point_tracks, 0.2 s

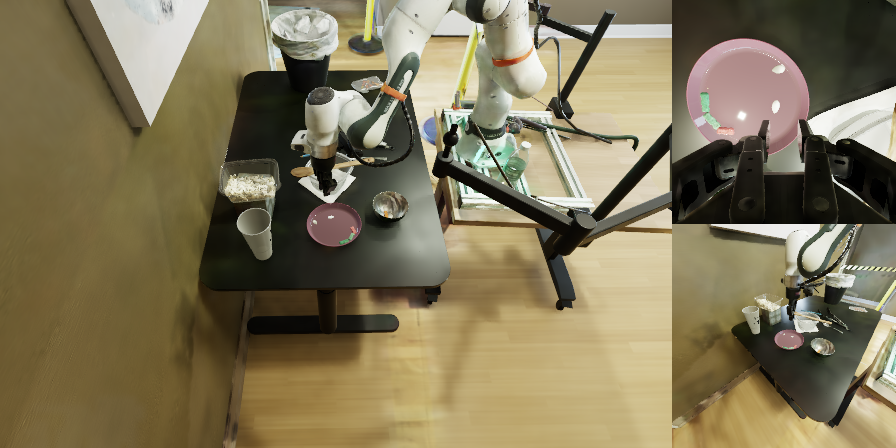R -36 -111 1202, 1 61 80, -45 -71 55, 29. Camera 1037, 0 -60 -80
0: (323.3, 162.0, 1.107)
1: (327.9, 194.6, 1.189)
2: (321.4, 184.6, 1.216)

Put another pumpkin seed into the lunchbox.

0: (325.6, 172.9, 1.135)
1: (330.7, 204.1, 1.216)
2: (323.5, 194.3, 1.243)
